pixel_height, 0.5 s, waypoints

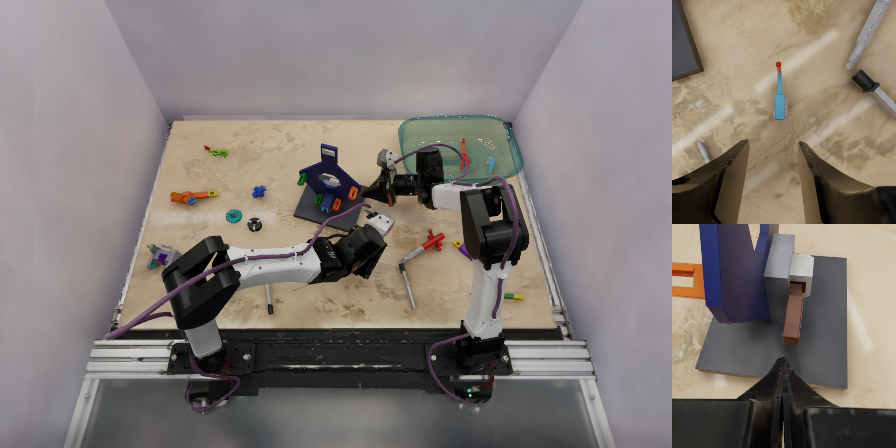R 85 881 586, -95 26 17, 18 3 98, 0. L 72 885 393, 40 72 57, 81 1 -58, 41. Camera 954, 0 87 48, 100 0 0

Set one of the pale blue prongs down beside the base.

R365193072500500500500 L365257072500501498501
